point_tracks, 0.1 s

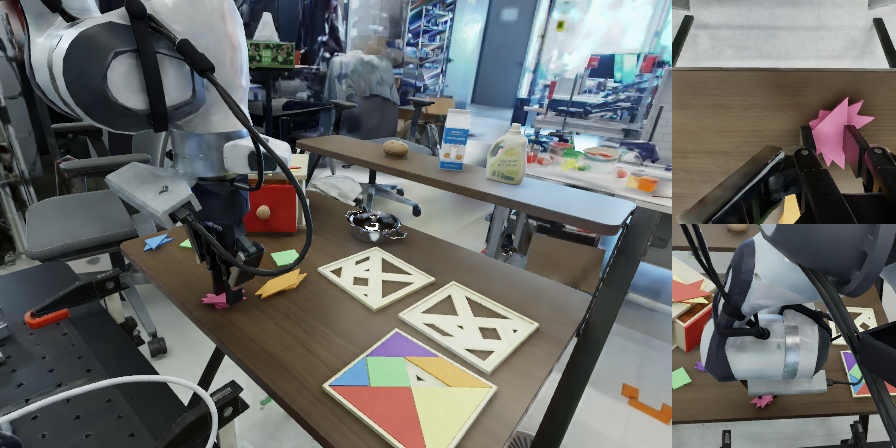R -146 89 516, -4 91 41, -74 -30 60, 28. Camera 318, 4 -91 -41
0: (219.5, 206.8, 0.467)
1: (237.9, 297.6, 0.501)
2: (217.4, 283.2, 0.530)

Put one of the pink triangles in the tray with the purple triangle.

0: (232.7, 192.7, 0.447)
1: (243.3, 284.2, 0.489)
2: (235.7, 277.4, 0.503)
